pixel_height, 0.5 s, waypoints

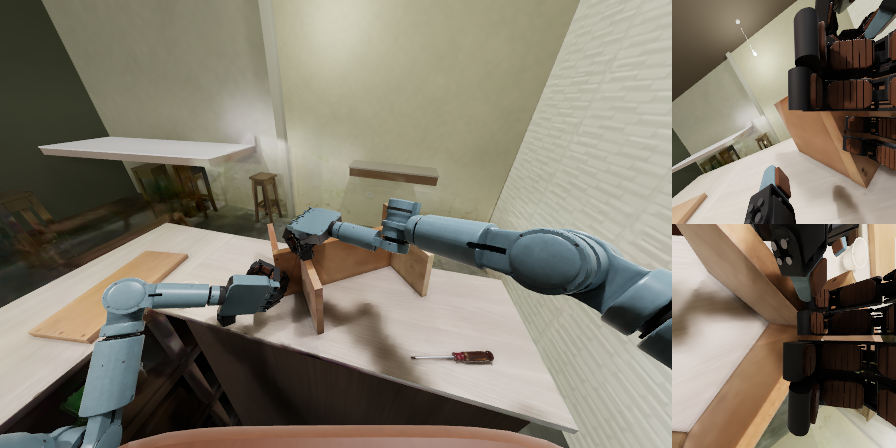R -101 386 489, -2 100 1, 53 1 -85, 0, tips -73 -89 89, -68 -95 101, -41 -92 86, -14 -82 62, 5 -92 53. L -231 449 458, -39 0 92, 91 12 39, 89, tips -77 65 114, -94 166 114, -71 180 110, -12 82 59, 8 91 53. Base. Camera 561, 0 50 86, 100 0 0

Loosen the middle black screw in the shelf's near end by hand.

R301255173500500498500t500500501i500499501m500500500r500500499l500500499 L258278111497505500494t500502499i502496501m502496501r500500501l500500500 B500500500
